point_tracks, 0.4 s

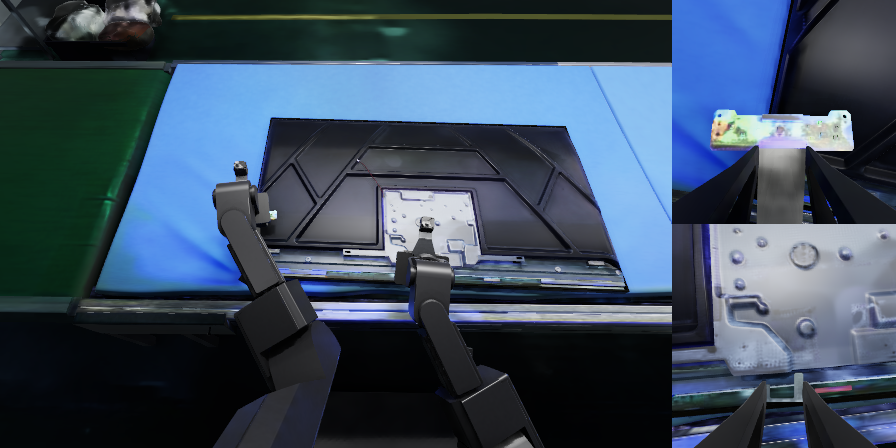R 176 90 755, 7 -2 100, 99 11 -7, 27. L -197 -9 782, -7 24 97, 99 -12 10, 37. Camera 806, 0 -48 -88
0: (424.6, 272.7, 0.635)
1: (403.8, 262.9, 0.756)
2: (425.1, 265.3, 0.753)
10: (241.2, 205.3, 0.666)
11: (263.7, 218.9, 0.785)
12: (239.1, 221.7, 0.779)

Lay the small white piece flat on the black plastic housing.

0: (394.9, 273.3, 0.640)
1: (378.3, 264.0, 0.761)
2: (398.6, 265.6, 0.758)
10: (249.2, 204.9, 0.663)
11: (272.4, 219.1, 0.781)
12: (248.7, 221.3, 0.778)
